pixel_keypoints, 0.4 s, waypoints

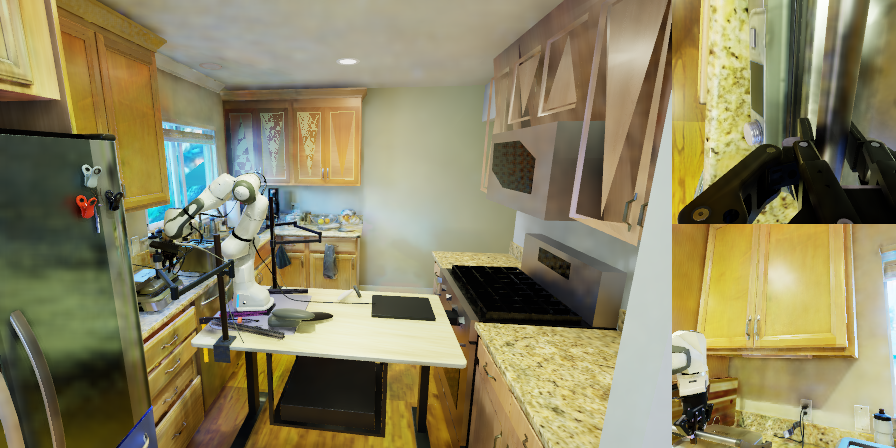R -908 247 1702, -23 95 19, -97 -22 -6, 21. Camera 772, 0 -98 -20

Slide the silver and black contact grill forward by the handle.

R342537499342569499338568500
